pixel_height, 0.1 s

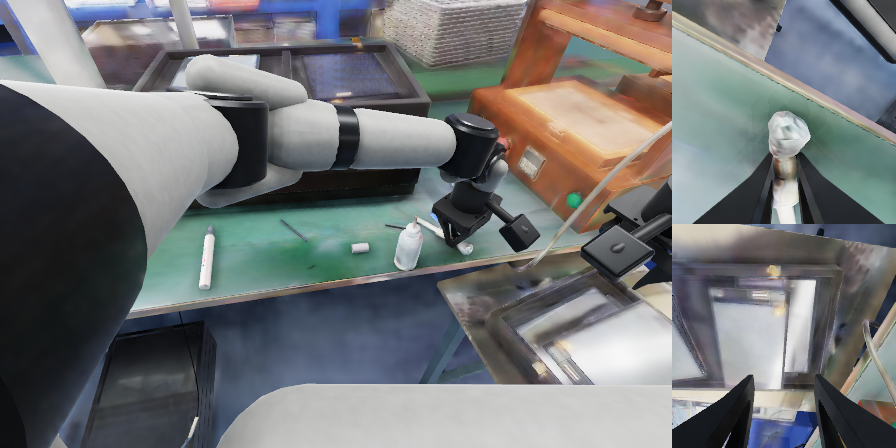R 366 339 250, 9 100 3, -42 1 91, 38. L 213 444 394, 1 100 1, -77 1 -64, 14. Base. Camera 455, 0 72 70, 100 0 0

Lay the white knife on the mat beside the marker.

R625270116500500500501 L454239014500500500486 B500500500
